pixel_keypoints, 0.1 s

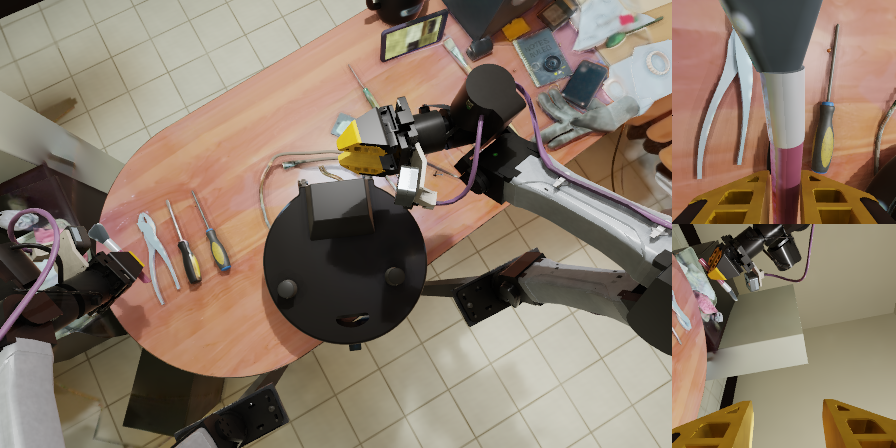R 14 -98 496, -97 24 -4, -5 -35 -94, 31. L -358 74 630, 15 -27 95, 74 -61 -29, 11. Camera 775, 0 -18 -98

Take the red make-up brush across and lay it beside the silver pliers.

R603369501520406510520373502 L236607528295571534287581525
